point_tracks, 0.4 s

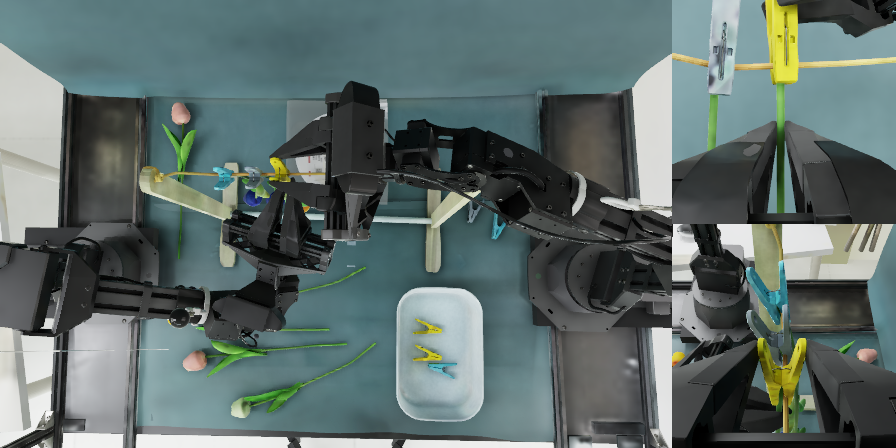R -60 -60 520, -91 0 41, 2 -100 6, 24. L -63 -44 602, 18 -85 -49, 96 27 -12, 3. Camera 975, -3 -10 -99
0: (385.6, 163.9, 0.472)
1: (281.6, 189.5, 0.519)
2: (282.9, 150.3, 0.522)
10: (275.3, 265.6, 0.660)
11: (294.9, 192.2, 0.600)
12: (278.3, 187.5, 0.603)

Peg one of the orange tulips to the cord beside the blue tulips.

0: (384.2, 163.6, 0.473)
1: (280.4, 193.8, 0.520)
2: (282.0, 145.7, 0.523)
10: (275.5, 265.6, 0.662)
11: (300.3, 193.8, 0.601)
12: (273.7, 186.4, 0.605)
